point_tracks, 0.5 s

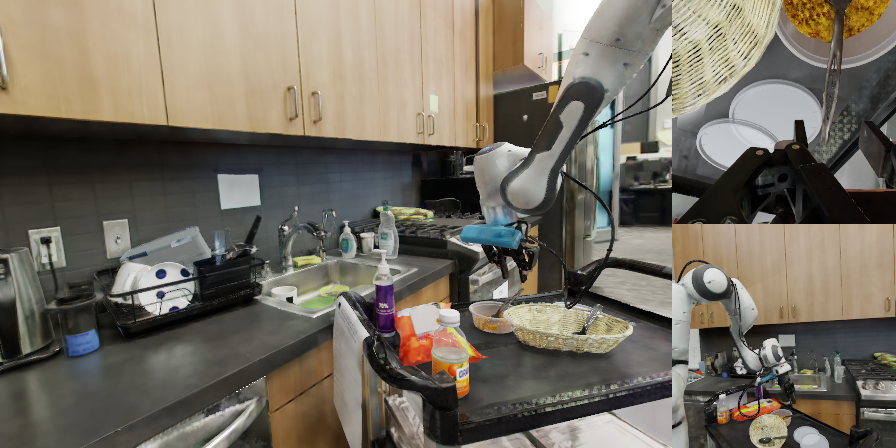R 458 133 893, 32 90 30, -56 -7 82, 44. Camera 388, -6 -99 -12
0: (506.3, 234.4, 0.857)
1: (527.1, 278.5, 0.867)
2: (502.4, 273.6, 0.920)

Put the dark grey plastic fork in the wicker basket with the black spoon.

0: (507.7, 240.5, 0.872)
1: (526.2, 283.5, 0.885)
2: (506.2, 279.1, 0.930)
